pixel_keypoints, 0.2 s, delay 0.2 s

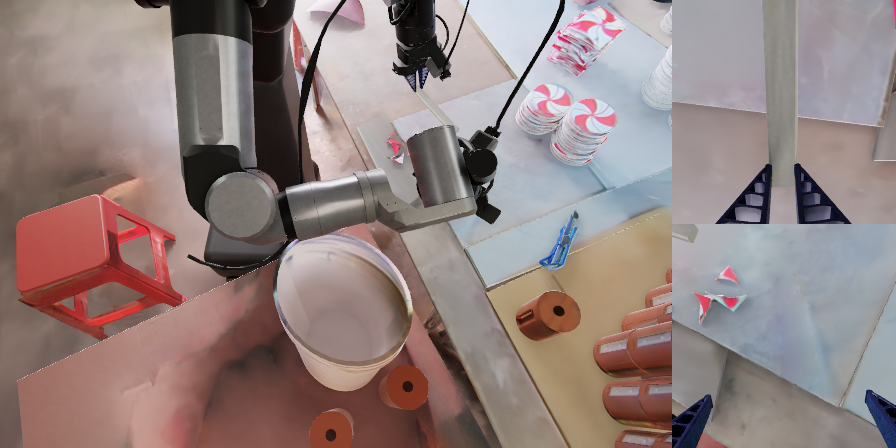R 249 -62 771, 41 -7 91, 77 56 -30, 103. L 214 -356 996, 24 52 82, -88 48 -5, 17. Camera 850, -5 -42 -91

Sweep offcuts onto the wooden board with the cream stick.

R615454500 L598254489596314494604309491
